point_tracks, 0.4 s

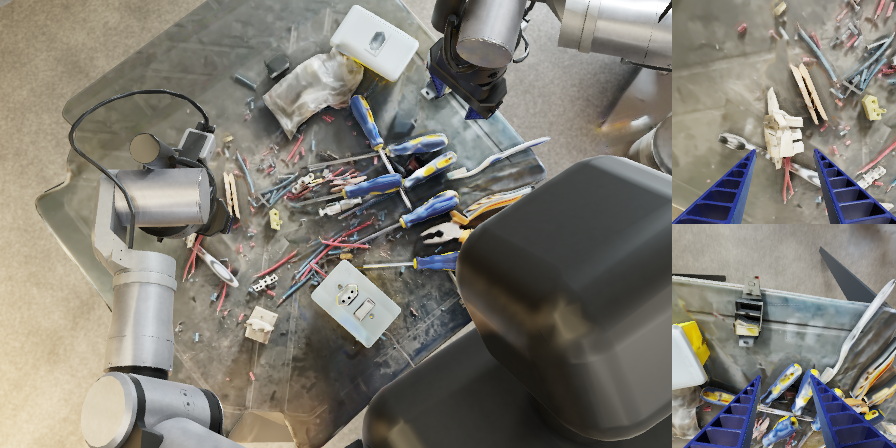R 179 -180 1247, 1 20 98, 73 67 -14, 51. L -205 -12 1246, 5 2 100, 96 27 -5, 59. Camera 1276, 0 -19 -98
0: (467.4, 73.0, 1.129)
1: (438.0, 87.7, 1.252)
2: (473.6, 118.4, 1.242)
10: (179.9, 213.0, 1.126)
11: (223.8, 223.1, 1.244)
12: (173.5, 208.9, 1.248)

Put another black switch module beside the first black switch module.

0: (459.7, 44.9, 1.176)
1: (435.5, 57.8, 1.299)
2: (462.1, 94.4, 1.288)
10: (179.8, 213.1, 1.126)
11: (224.3, 223.3, 1.244)
12: (173.0, 208.8, 1.248)
